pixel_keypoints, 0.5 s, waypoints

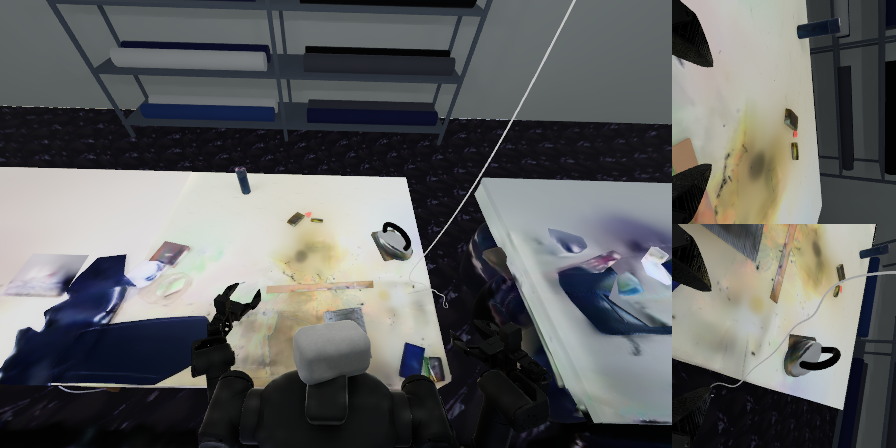R 425 344 931, -30 -23 93, 93 -30 23, 92. L -370 262 1176, 24 -53 81, 96 24 -13, 92. Camera 1185, 2 -64 -77

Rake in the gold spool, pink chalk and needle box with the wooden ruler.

L399614506428599506410582511
